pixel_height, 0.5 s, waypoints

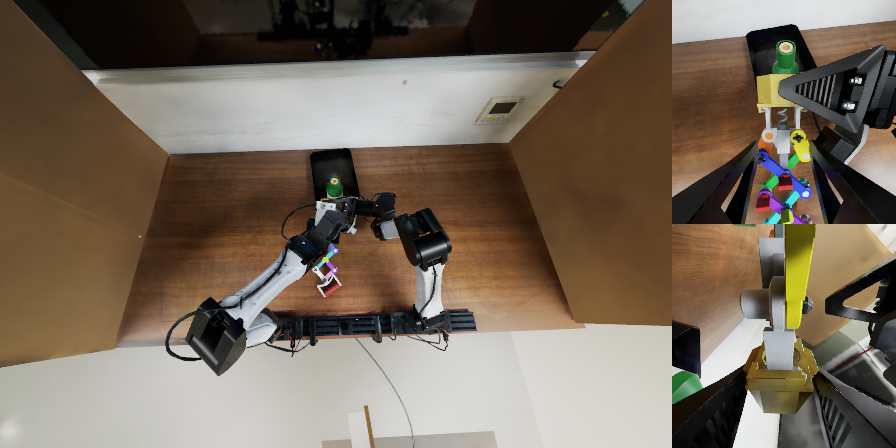R -23 753 376, -99 -7 14, -2 -84 -54, 61. L -39 738 297, 7 72 69, 99 0 -10, 53. Camera 910, -1 93 37, 100 1 0

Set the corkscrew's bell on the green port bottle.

R332203157500500500459 L326223183500500500499
